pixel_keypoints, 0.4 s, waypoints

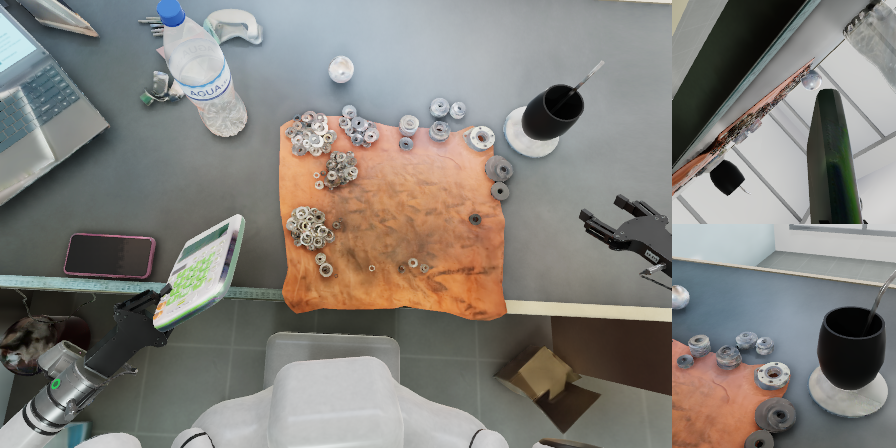R 427 -22 603, -32 -61 73, 93 -35 12, 62. L -242 108 563, 70 -69 19, -51 -67 -54, 20. Camera 697, 2 -23 -97

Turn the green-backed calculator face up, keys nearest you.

L272701500335609500340610497
